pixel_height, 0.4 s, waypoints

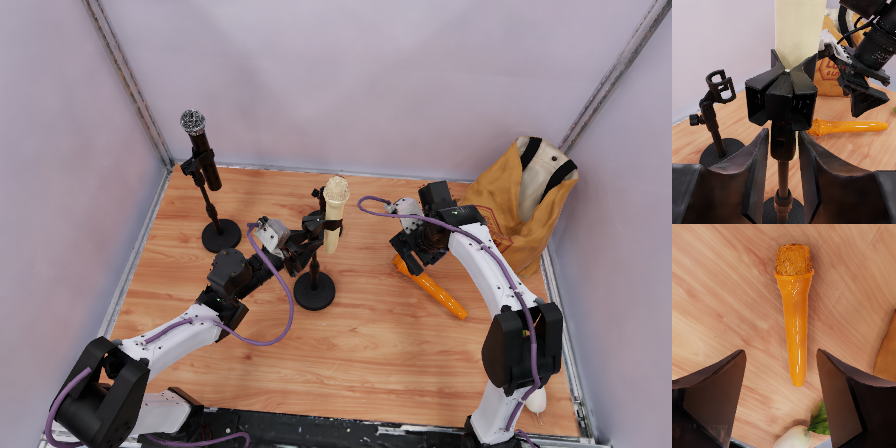R 221 861 473, -18 93 31, 77 -6 64, 66. L -33 741 460, 76 -12 64, 64 -2 -77, 25. Camera 1002, 2 83 56, 100 -2 0

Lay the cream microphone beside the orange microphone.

R416242214541509529501 L333213309512528493483
